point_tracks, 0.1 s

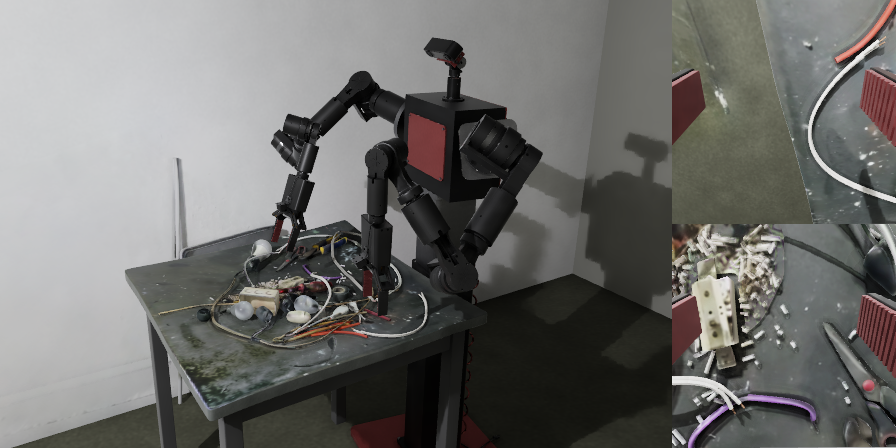R -165 69 1988, -29 95 12, -55 -27 79, 86. L 91 194 1564, 0 93 37, -32 -35 88, 86. Camera 850, 0 -94 -34
0: (292.6, 209.0, 1.974)
1: (289.9, 252.2, 1.946)
2: (273.0, 241.9, 2.030)
10: (375.7, 259.8, 1.519)
11: (366.6, 295.8, 1.610)
12: (383.1, 316.3, 1.517)

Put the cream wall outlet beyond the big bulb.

0: (305.0, 213.2, 1.944)
1: (301.4, 256.7, 1.911)
2: (281.7, 246.2, 1.991)
10: (375.7, 259.8, 1.519)
11: (366.6, 295.8, 1.610)
12: (383.0, 316.4, 1.517)
